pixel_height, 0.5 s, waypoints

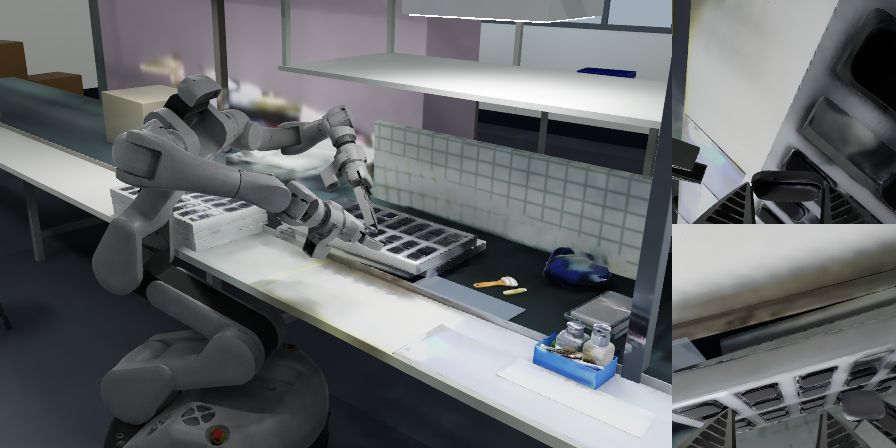R 89 658 1683, 55 50 67, -63 -28 72, 53. L 97 657 1808, 28 69 -67, 31 60 74, 42. Camera 810, 0 34 94, 100 0 0

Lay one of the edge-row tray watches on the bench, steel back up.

R371237154532510490501 L378225155477485535495
